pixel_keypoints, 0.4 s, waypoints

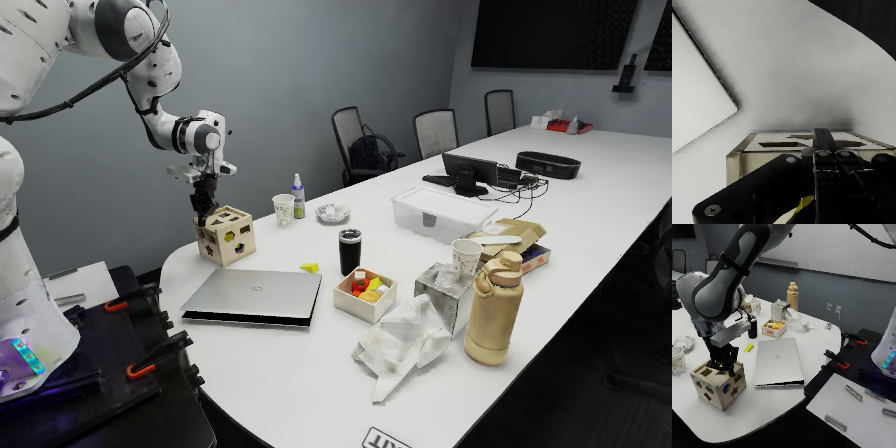R -433 -4 1125, -18 96 23, -77 -28 57, 0. Camera 639, -1 -90 -44

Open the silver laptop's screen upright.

R382443383380508385372495414
